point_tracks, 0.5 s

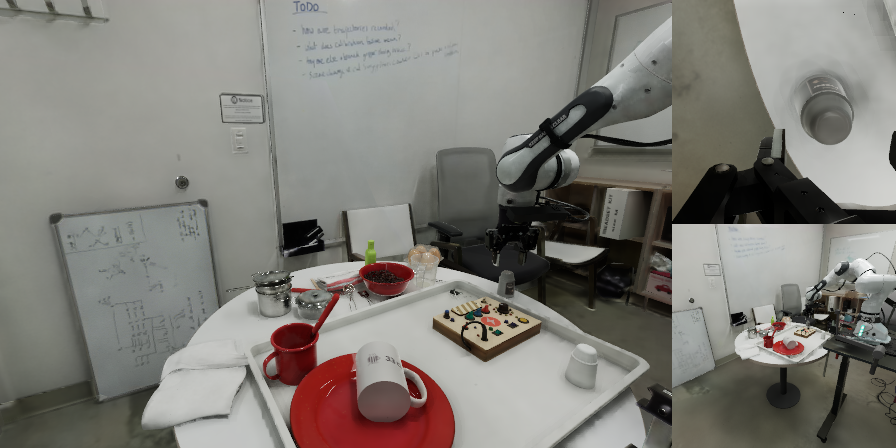R 480 107 904, 3 97 24, -100 3 -1, 62. Camera 445, -3 -97 -26
0: (512.8, 220.7, 0.874)
1: (523.1, 262.1, 0.904)
2: (493.7, 263.1, 0.903)

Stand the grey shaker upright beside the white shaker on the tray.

0: (510.8, 238.2, 0.888)
1: (520.7, 278.3, 0.918)
2: (492.0, 279.3, 0.917)
